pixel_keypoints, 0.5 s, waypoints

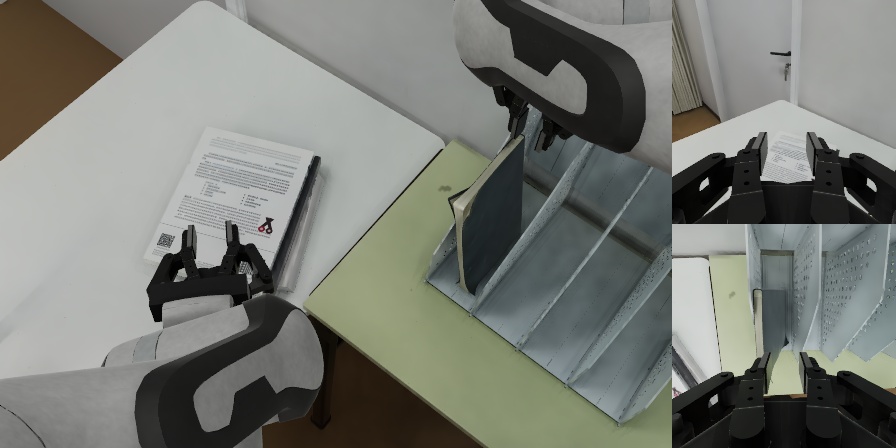R 227 -109 833, 5 53 84, 77 52 -37, 26. L -143 17 823, -13 -69 71, 99 -12 6, 35. Camera 985, 0 -50 -87

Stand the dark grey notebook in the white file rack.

done
